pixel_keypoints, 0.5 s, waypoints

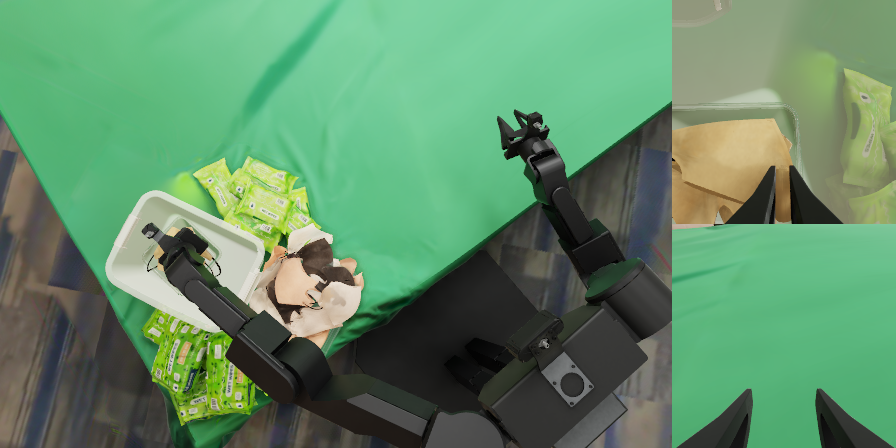R 418 -258 1322, -35 -80 48, 93 -37 6, 42. L -370 33 1313, -28 -38 88, 69 -72 -9, 8. Camera 1437, 0 -12 -99

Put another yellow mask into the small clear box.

R697396500659350500684334500 L353562507356525507351532507
